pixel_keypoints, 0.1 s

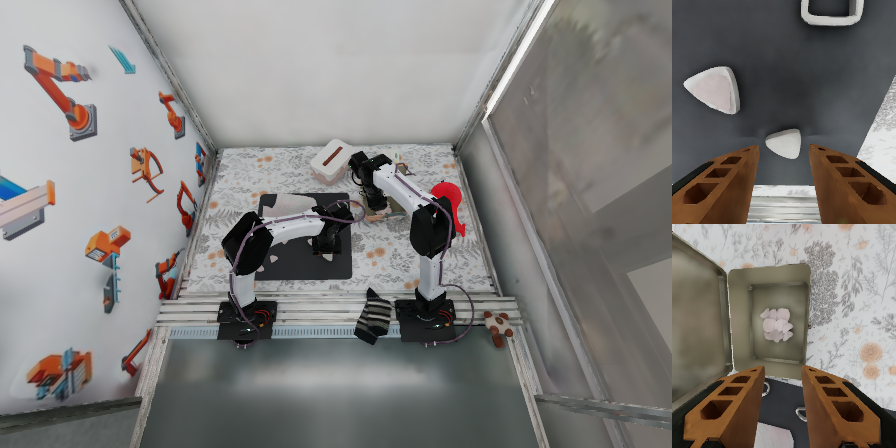R 157 -86 981, 28 26 92, 15 94 -31, 34. L -32 107 995, 1 48 88, 100 -2 0, 48. Camera 954, -2 -48 -88

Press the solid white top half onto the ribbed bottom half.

R537447500541458498543473502 L490522504501542504481543504
